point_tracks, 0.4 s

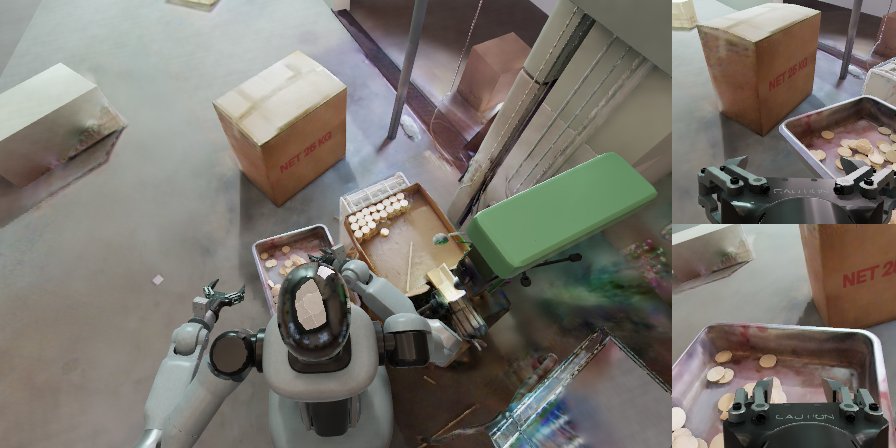R -88 117 1483, -52 -19 83, 82 -37 43, 55. L -379 211 1315, 16 -44 89, 98 16 -10, 101. Camera 2044, -1 -46 -89
0: (329.2, 260.5, 1.383)
1: (306.7, 256.3, 1.467)
2: (322.3, 248.9, 1.499)
10: (217.0, 302.6, 1.209)
11: (247.8, 284.9, 1.309)
12: (216.2, 278.9, 1.321)

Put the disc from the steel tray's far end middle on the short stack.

0: (317.7, 255.6, 1.409)
1: (296.8, 254.2, 1.496)
2: (311.7, 246.5, 1.528)
